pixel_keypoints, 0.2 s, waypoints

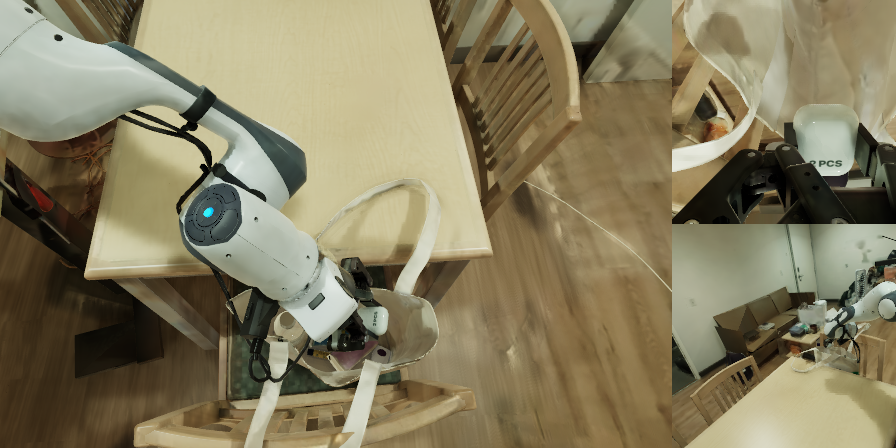R 55 151 671, 52 47 71, 16 -87 46, 44. Camera 740, 1 -46 -89

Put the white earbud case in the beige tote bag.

R496600500535652515537630487
